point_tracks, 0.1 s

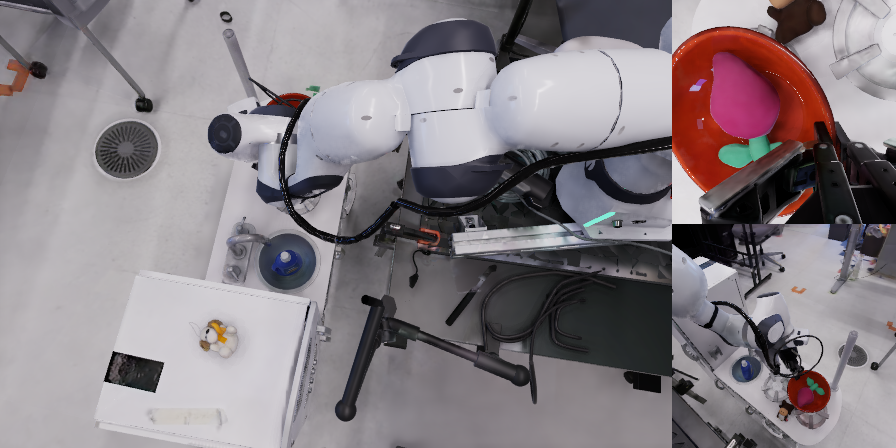R -138 -183 1206, 17 -8 98, -46 87 15, 6. Camera 1221, 0 -27 -96
0: (263.2, 144.0, 1.088)
1: (281.0, 143.0, 1.204)
2: (276.2, 152.8, 1.208)

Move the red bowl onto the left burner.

0: (264.1, 156.8, 1.047)
1: (281.7, 154.9, 1.163)
2: (278.4, 162.9, 1.166)
